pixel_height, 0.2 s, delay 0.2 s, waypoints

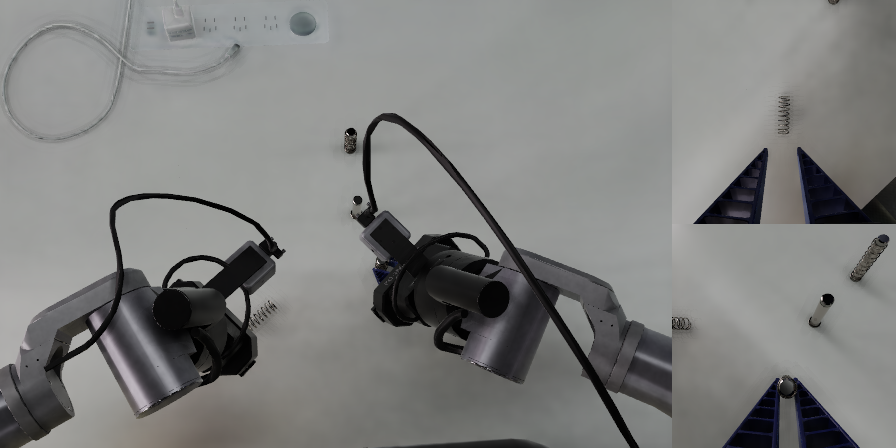R 58 1093 275, -46 79 40, 66 0 75, 16. L -121 1056 192, 23 94 25, 72 0 -69, 31. Camera 1125, 0 96 29, 100 0 0

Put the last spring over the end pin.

R381266033500499500516 L242323055500500499501
